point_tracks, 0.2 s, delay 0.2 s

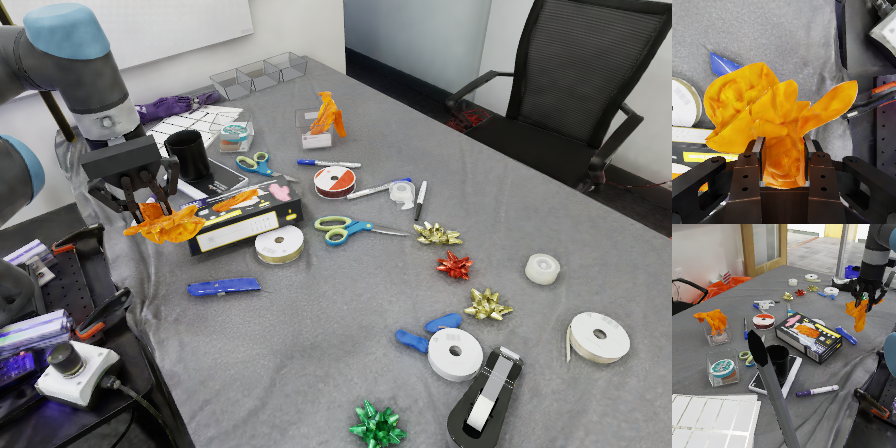R -298 -19 671, 5 73 68, -88 36 -32, 28. Camera 614, -5 -73 -68
0: (122.5, 148.9, 0.590)
1: (167.3, 206.9, 0.679)
2: (137.3, 217.3, 0.664)

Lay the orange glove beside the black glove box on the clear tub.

0: (122.2, 145.7, 0.588)
1: (164.9, 205.1, 0.676)
2: (139.3, 213.9, 0.663)
